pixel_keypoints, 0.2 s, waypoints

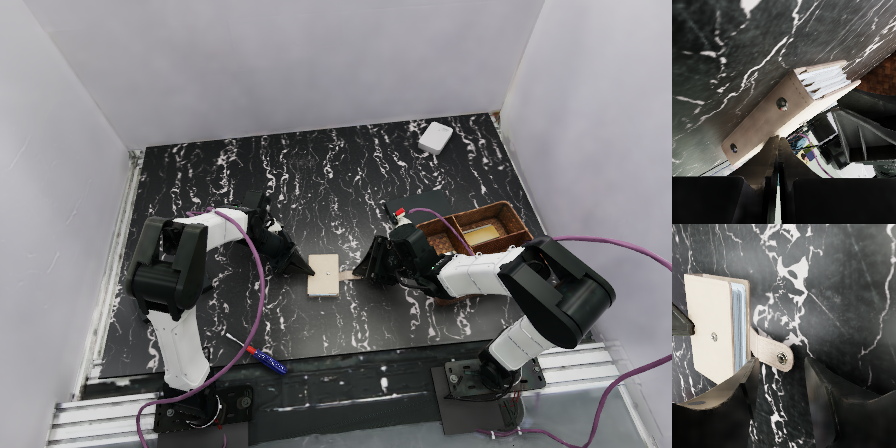R 68 113 948, -57 -6 82, 78 26 57, 36. L -67 109 951, 70 42 58, 60 -79 -15, 0. Camera 891, -2 -54 -84

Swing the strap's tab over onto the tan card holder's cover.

R557583502517567506530573499 L435544510475567513470576512
